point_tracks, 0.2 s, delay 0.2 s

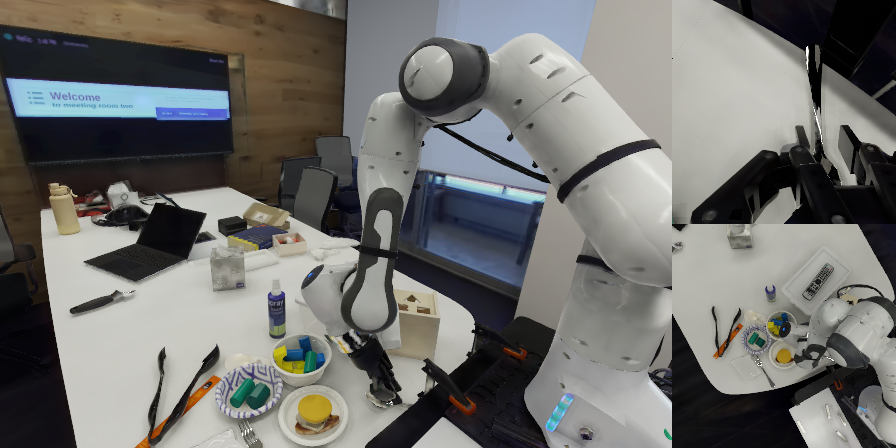R 137 386 745, 55 81 20, -14 33 -93, 30. Camera 641, 3 -94 -33
0: (368.0, 354.9, 0.722)
1: (395.8, 384.8, 0.768)
2: (396.4, 402.5, 0.722)

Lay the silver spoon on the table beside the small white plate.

0: (371.2, 359.6, 0.722)
1: (398.6, 388.6, 0.770)
2: (399.9, 406.6, 0.723)
